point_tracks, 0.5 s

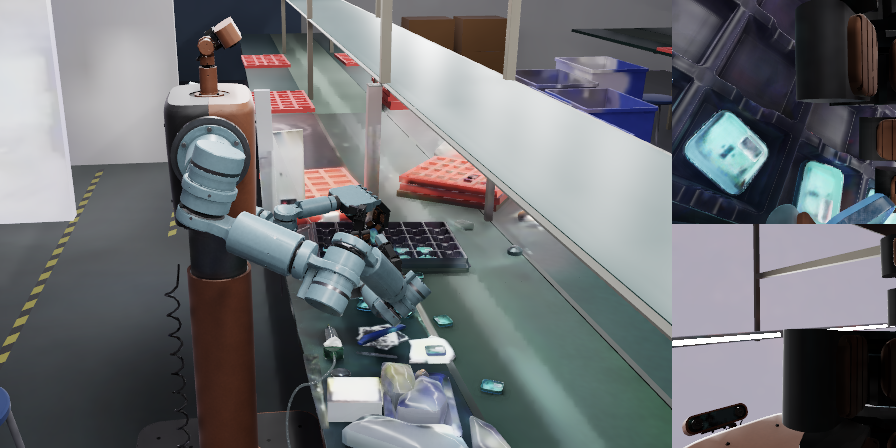R 80 30 1812, -1 -99 -14, 58 11 -81, 57, tips -73 -68 112, -85 -134 118, -64 -151 116, -14 -82 62, 5 -92 54. L 94 23 2152, 0 90 44, 58 -36 73, 33, tips -67 78 103, -77 127 113, -49 125 107, -12 83 61, 8 92 54. Camera 853, 0 -94 -34
0: (370.2, 286.8, 1.829)
1: (360.2, 234.9, 1.843)
2: (380.3, 238.9, 1.781)
3: (-0.073, -0.068, 0.112)
4: (-0.085, -0.134, 0.118)
5: (-0.064, -0.151, 0.116)
6: (-0.014, -0.082, 0.062)
7: (0.005, -0.092, 0.054)
10: (370.5, 193.2, 2.098)
11: (374.7, 229.0, 2.171)
12: (364.3, 235.9, 2.133)
13: (-0.067, 0.078, 0.103)
14: (-0.077, 0.127, 0.113)
15: (-0.049, 0.125, 0.107)
16: (-0.012, 0.083, 0.061)
17: (0.008, 0.092, 0.054)

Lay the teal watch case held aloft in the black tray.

0: (370.3, 287.4, 1.830)
1: (359.9, 235.6, 1.846)
2: (380.7, 239.6, 1.781)
4: (-0.084, -0.133, 0.118)
5: (-0.064, -0.150, 0.116)
6: (-0.014, -0.081, 0.062)
10: (345.7, 190.9, 2.142)
11: (350.6, 227.0, 2.210)
12: (345.9, 234.0, 2.166)
15: (-0.049, 0.126, 0.108)
17: (0.008, 0.092, 0.053)
